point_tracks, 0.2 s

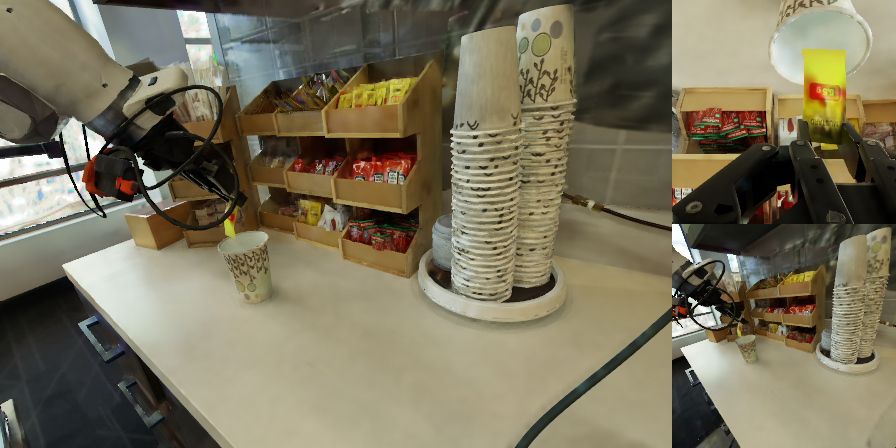R -171 -44 556, 50 51 70, -74 -17 65, 27. Camera 338, -12 -92 -38
0: (174.4, 150.7, 0.472)
1: (242.1, 199.4, 0.541)
2: (227.1, 196.2, 0.571)

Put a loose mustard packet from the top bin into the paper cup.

0: (178.1, 164.1, 0.479)
1: (239.8, 209.3, 0.558)
2: (233.3, 207.6, 0.571)
